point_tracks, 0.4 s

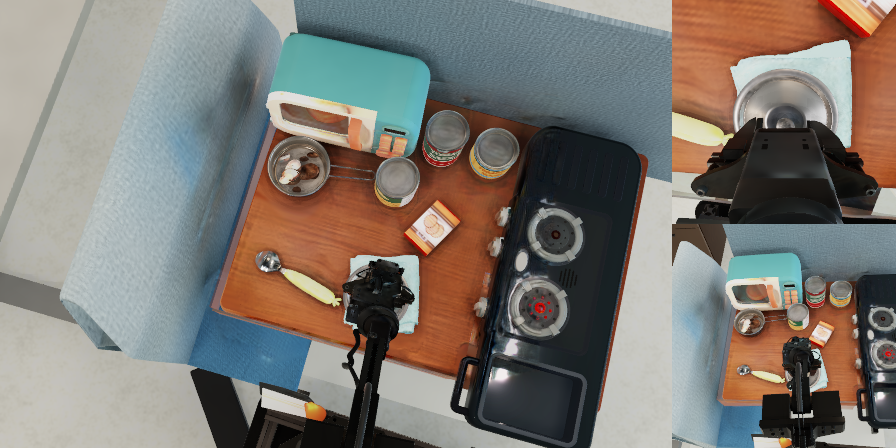R 59 108 1005, 0 20 98, 98 18 -4, 39. Camera 1039, -1 -21 -98
0: (381.2, 288.4, 0.887)
1: (356.4, 293.8, 1.006)
2: (395.7, 301.1, 1.004)

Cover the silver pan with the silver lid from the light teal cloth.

0: (381.2, 287.7, 0.896)
1: (369.5, 295.3, 1.014)
2: (382.8, 297.8, 1.013)
